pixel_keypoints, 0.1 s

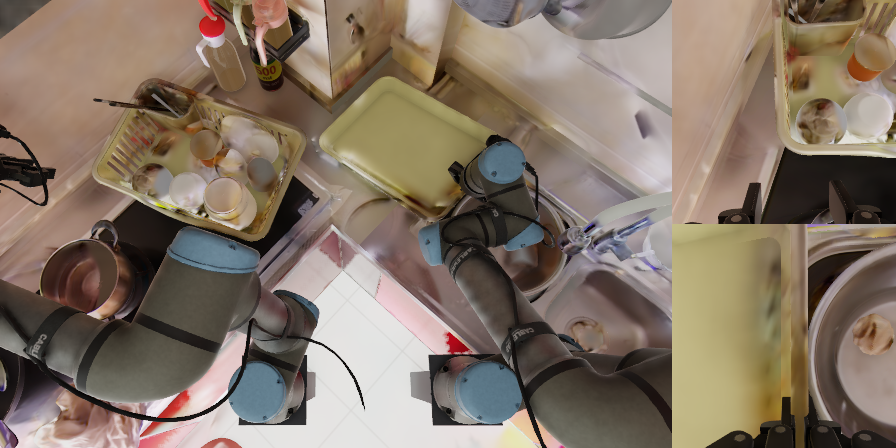R 317 -86 1147, 8 8 99, 74 66 -11, 8. L -593 -110 944, 19 -9 98, 93 35 -15, 49. Camera 1218, -4 -30 -95

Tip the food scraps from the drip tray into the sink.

R640441514625446513631455514 L152416500
